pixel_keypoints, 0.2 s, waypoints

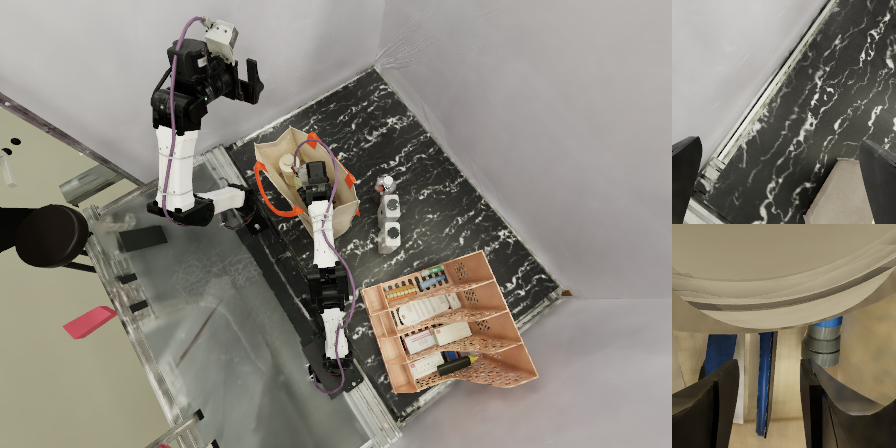R -56 -64 1027, -15 -6 99, 85 -52 10, 36. L -238 -378 761, 35 -70 63, 92 37 -10, 91. Camera 1044, 0 -25 -97

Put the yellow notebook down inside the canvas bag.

R488472491478477492490467491 L381313501428294501390273501
